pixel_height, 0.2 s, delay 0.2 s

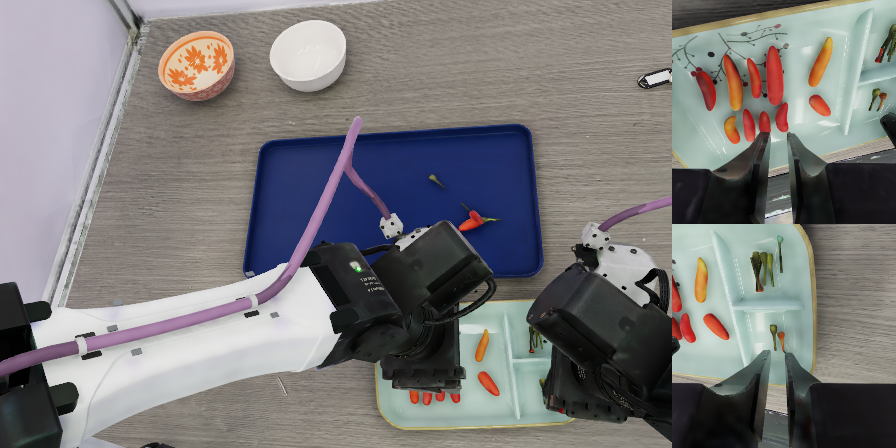R 94 663 144, -20 90 38, 96 26 -11, 13. L -21 665 159, 25 96 13, 97 -24 -9, 16. Camera 704, -18 87 46, 98 20 0

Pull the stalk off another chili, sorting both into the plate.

R579326094509503518501 L442345078505528501516
